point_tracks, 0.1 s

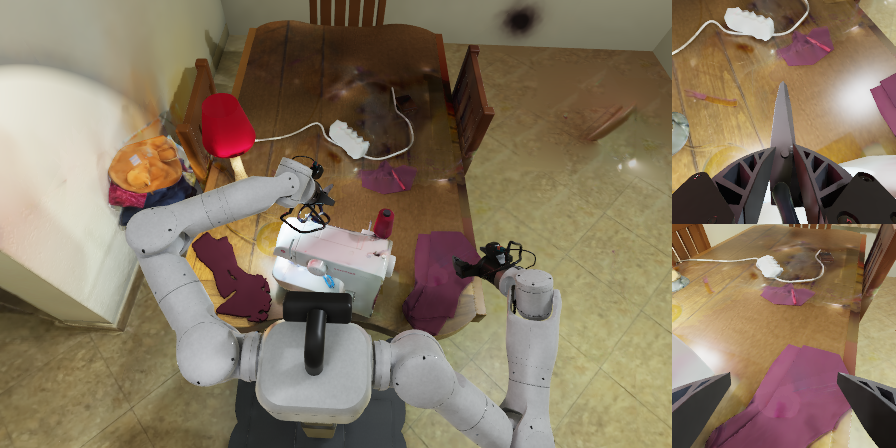R 386 92 1137, -29 -31 90, 94 -26 21, 89. L -52 -78 1165, 22 7 97, 89 40 -23, 24. Camera 1272, 3 -53 -85
0: (496.7, 273.6, 1.029)
1: (452.6, 261.3, 1.126)
2: (485.5, 250.7, 1.149)
10: (306.8, 191.7, 1.048)
11: (325.1, 200.5, 1.160)
12: (312.0, 194.7, 1.170)

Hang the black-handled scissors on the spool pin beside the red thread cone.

10: (312.3, 192.0, 1.043)
11: (326.2, 199.2, 1.158)
12: (320.2, 196.6, 1.162)
